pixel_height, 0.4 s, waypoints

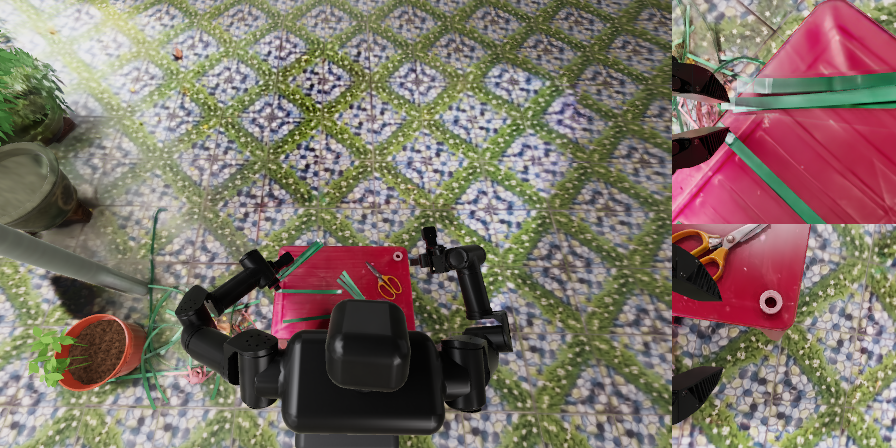R 365 1263 388, -4 96 26, 99 0 16, 67. L -270 1364 308, 1 100 0, 65 0 -76, 26. Camera 1399, 0 91 41, 100 0 0

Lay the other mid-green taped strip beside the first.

R421261136500500500501 L271285026500494501501
